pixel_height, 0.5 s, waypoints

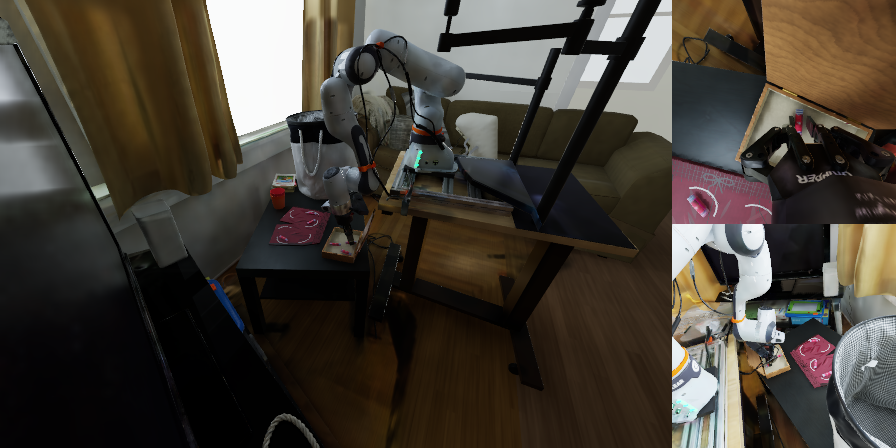R 69 716 943, 26 96 3, 13 0 -99, 28. Camera 744, 0 55 83, 100 0 0

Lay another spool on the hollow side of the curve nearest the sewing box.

R351241027500503502499
